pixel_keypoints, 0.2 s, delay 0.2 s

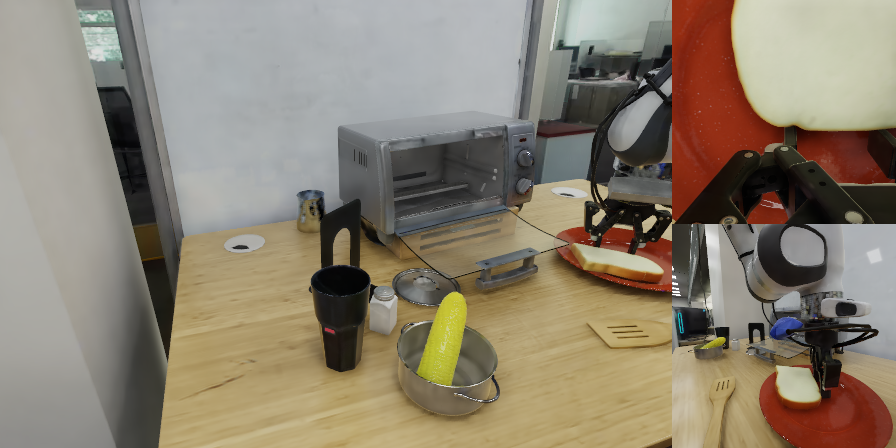R 557 53 804, 3 89 46, -92 -16 36, 56. Camera 407, -3 -91 -41

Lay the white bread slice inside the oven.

R797462468798550473755539471
